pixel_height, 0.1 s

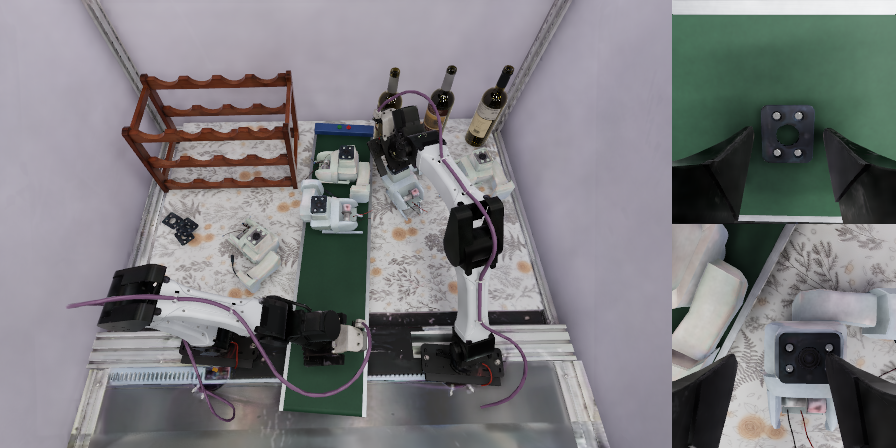R 156 850 669, -22 79 58, 90 -7 44, 75. L -20 933 173, 55 83 -4, -6 -1 -100, 60. Camera 987, 0 88 48, 100 0 0

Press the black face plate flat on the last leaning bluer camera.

R391165132498501500500 L328345064500500500500
